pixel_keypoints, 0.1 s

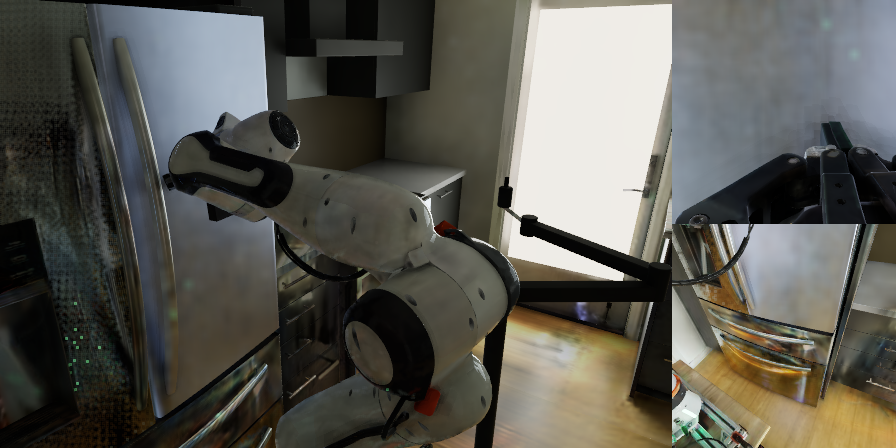R -337 -83 990, -75 20 63, -57 30 -77, 0. Camera 789, 0 -94 -34

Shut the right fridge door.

R367414507340436508332439509
